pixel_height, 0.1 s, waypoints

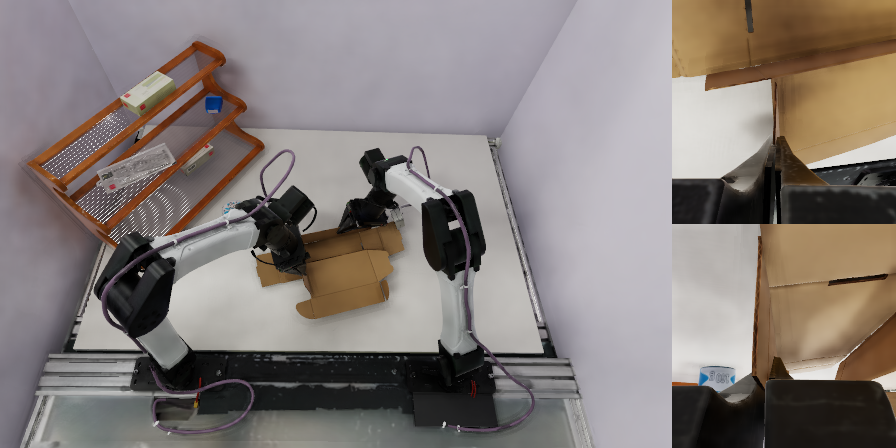R 61 923 545, -37 92 -12, 28 -2 -96, 1. L -40 883 409, 27 95 17, 92 -31 25, 1. Camera 969, 4 85 52, 100 -5 0

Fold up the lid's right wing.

R344230032498505494499 L304273086495505496499
